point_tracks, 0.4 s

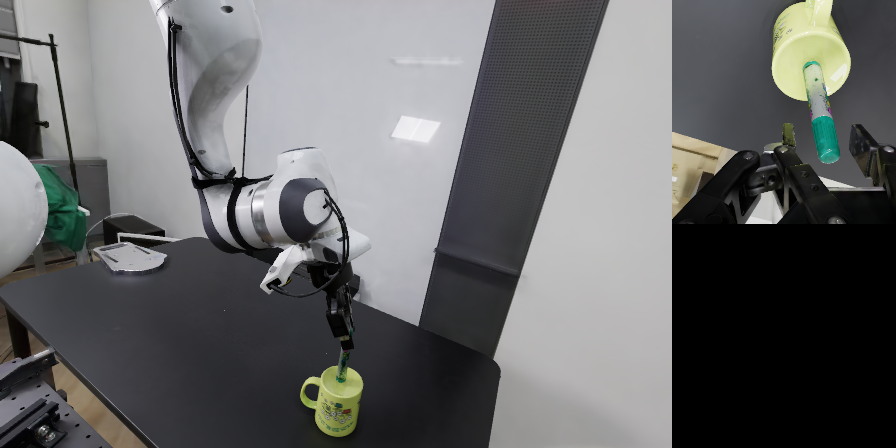R 22 208 610, 23 94 25, 8 -27 96, 46. Camera 573, 13 -95 -29
0: (333.1, 277.6, 0.580)
1: (347.2, 346.7, 0.578)
2: (348.9, 325.5, 0.641)

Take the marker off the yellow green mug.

0: (333.7, 275.9, 0.579)
1: (348.3, 337.7, 0.598)
2: (348.8, 329.9, 0.621)
